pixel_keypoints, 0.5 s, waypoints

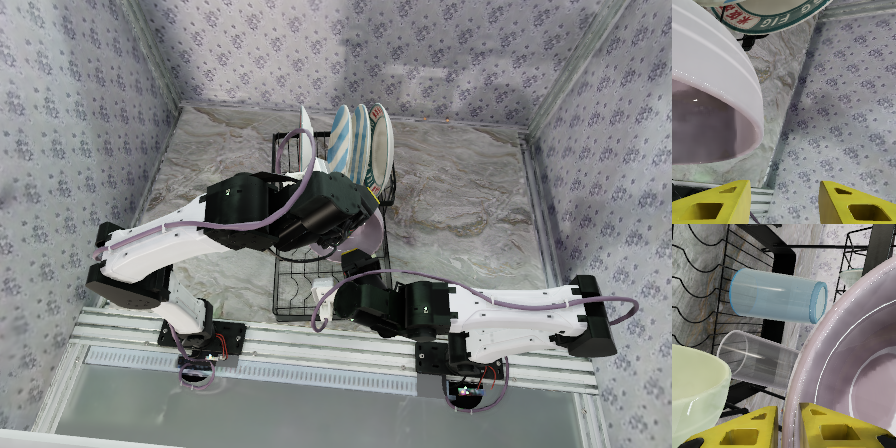R 26 70 780, -36 -50 79, -18 -79 -58, 7. L 45 -23 644, 60 -16 79, 58 -59 -56, 27. Camera 947, 1 -49 -87

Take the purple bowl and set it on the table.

R604591411558554419558540428 L460503457528481444506498459
